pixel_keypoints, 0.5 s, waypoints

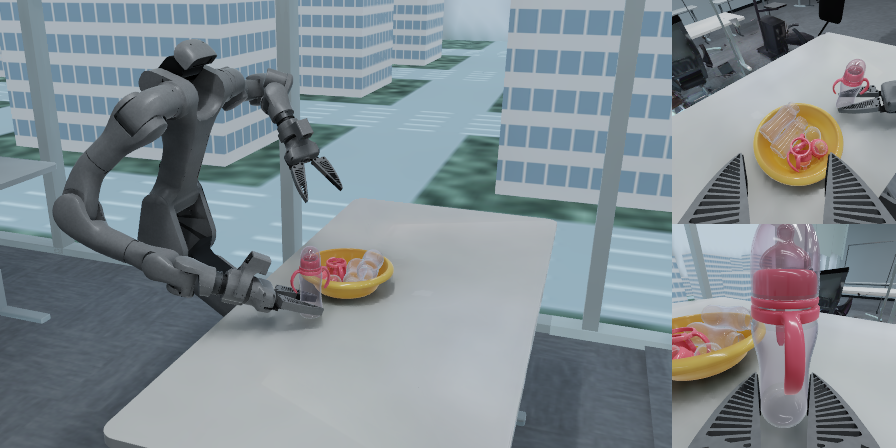R -55 203 1783, 91 24 33, 25 33 -91, 65. L -38 -91 2019, 44 86 -26, -85 31 -42, 103. Camera 848, 0 -94 -34

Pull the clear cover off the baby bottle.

R419600509460606507466622518 L464399475457464485496449469
